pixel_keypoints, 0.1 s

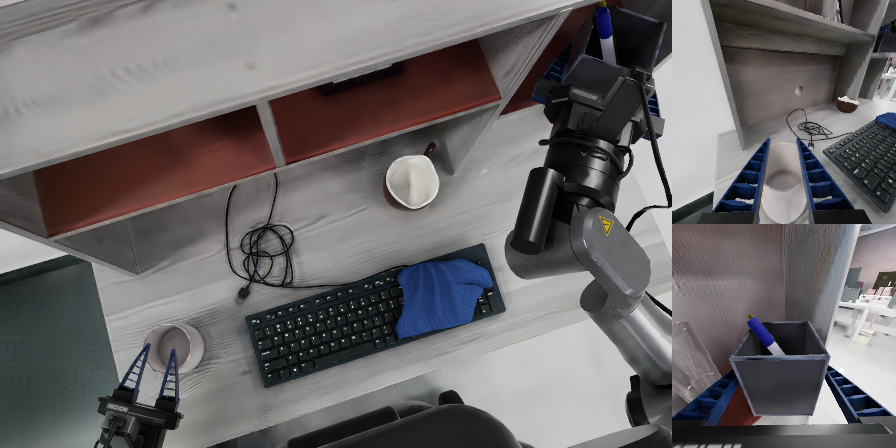R 357 -208 773, 35 -85 40, 93 35 -9, 101. L -277 204 914, 21 -94 25, 98 21 -5, 36. Camera 1065, 0 -22 -98

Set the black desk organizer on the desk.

R754366502726239501813283502 L302812500340700500309689500
